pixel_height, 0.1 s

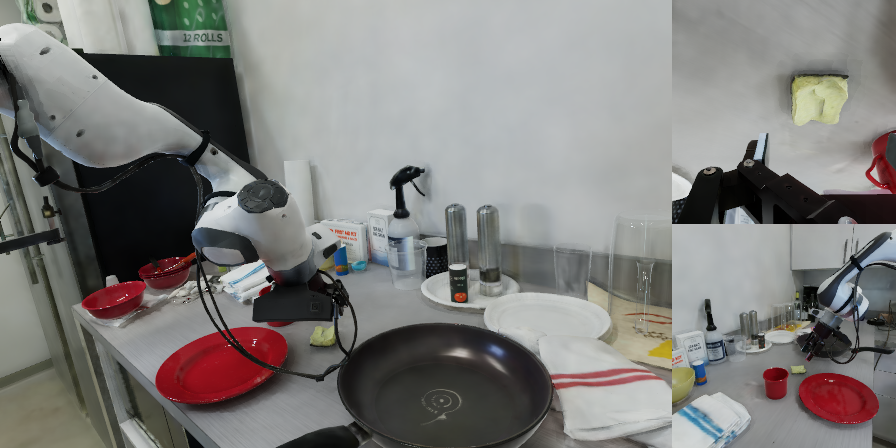R -83 364 754, 11 84 53, -98 0 20, 84. Camera 441, -3 23 97, 99 12 0

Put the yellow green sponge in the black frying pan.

R320321058500500500494
